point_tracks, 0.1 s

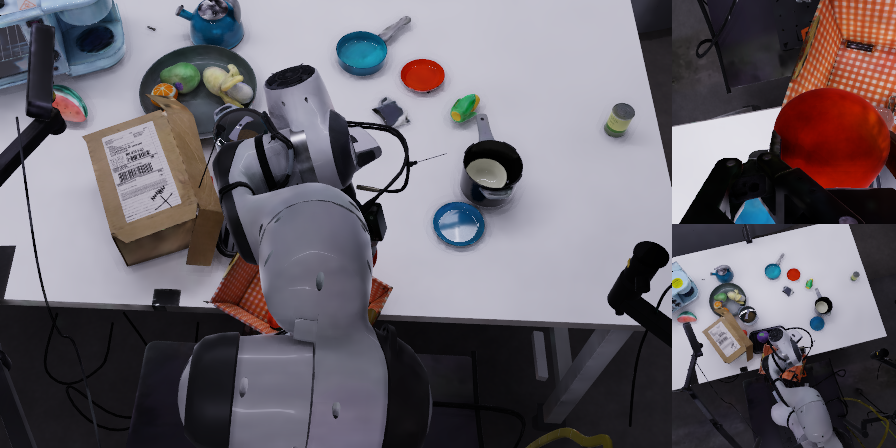R 22 42 1247, 24 68 69, -92 -6 38, 74. Camera 1293, 0 -52 -86
0: (331.5, 197.2, 1.165)
1: (377.6, 252.2, 1.230)
2: (322.8, 248.0, 1.265)

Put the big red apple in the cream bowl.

0: (365.2, 174.8, 1.184)
1: (394.0, 227.9, 1.262)
2: (362.3, 225.3, 1.280)
